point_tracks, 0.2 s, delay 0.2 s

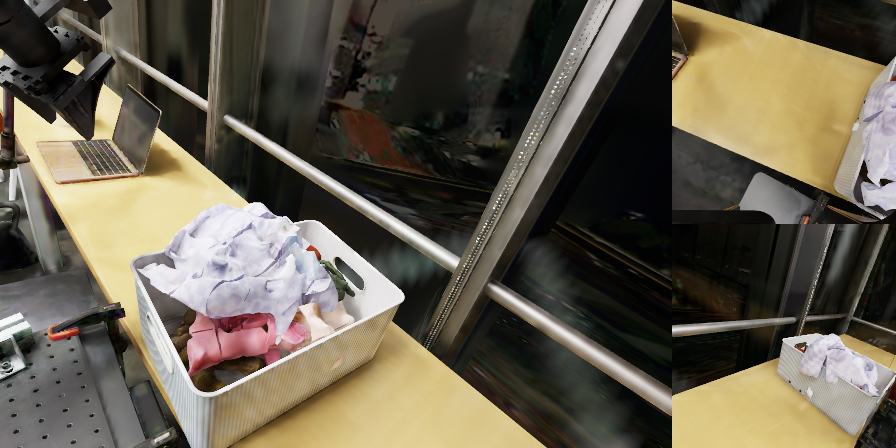R -391 -145 516, 6 41 91, 89 39 -23, 74. Camera 560, 22 -84 -49
0: (-12.3, 54.3, 0.407)
1: (43.5, 113.9, 0.527)
2: (89.7, 135.1, 0.505)

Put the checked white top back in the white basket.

0: (3.0, 66.1, 0.424)
1: (52.9, 124.7, 0.542)
2: (97.3, 144.7, 0.519)
